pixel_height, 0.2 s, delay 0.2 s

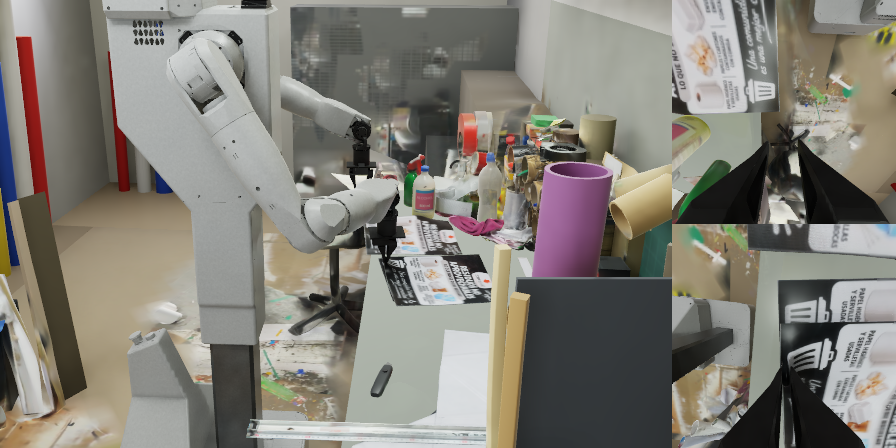R 147 831 1982, 0 99 16, 100 -1 7, 9. L 87 753 2416, 0 100 0, -100 0 1, 35. Base. Head 0 52. Camera 878, 0 34 94, 100 0 0

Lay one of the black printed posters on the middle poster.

R382260026491500500491 L361189125500500500500 B500500500
